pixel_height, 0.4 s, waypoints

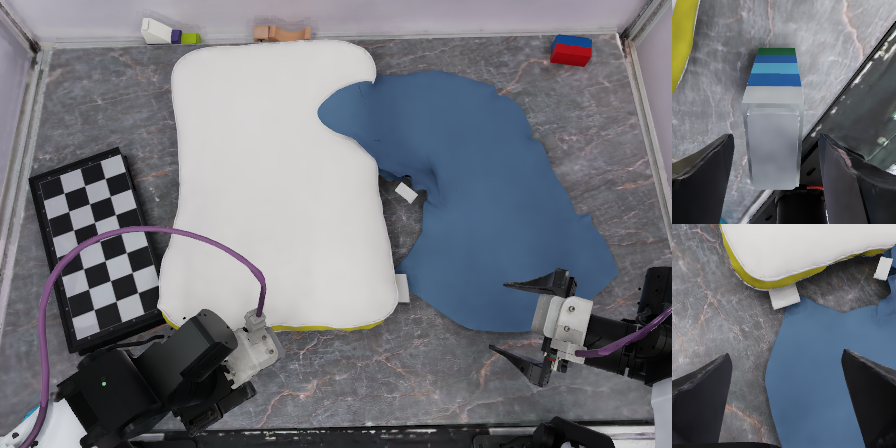R 203 701 125, -86 39 35, 28 -22 93, 77. L -188 797 43, 26 96 14, 51 -1 -86, 56. Camera 884, -1 94 34, 100 1 0

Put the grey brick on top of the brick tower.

R504317183500500500501 L211383106504500496499
